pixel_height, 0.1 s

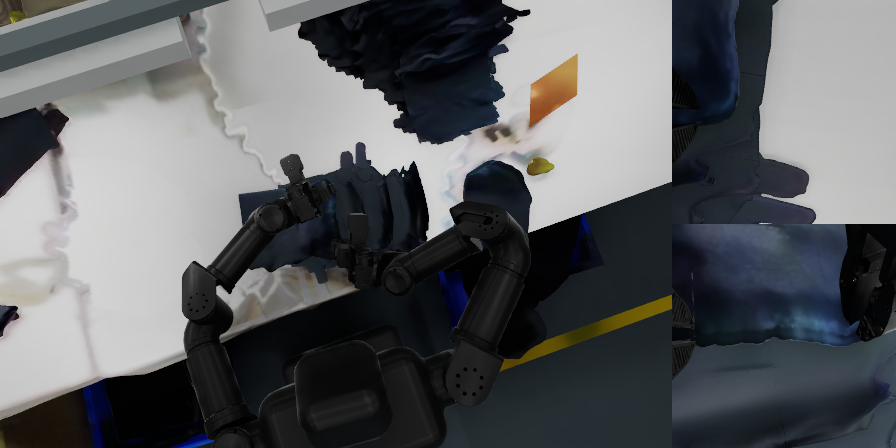R 11 1393 196, -27 88 39, 96 25 10, 9. L -20 1394 354, 31 88 36, 85 -43 30, 9. Camera 1432, 0 98 18, 100 0 0

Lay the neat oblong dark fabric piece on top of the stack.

R340244037500500500491 L330191036501499499491
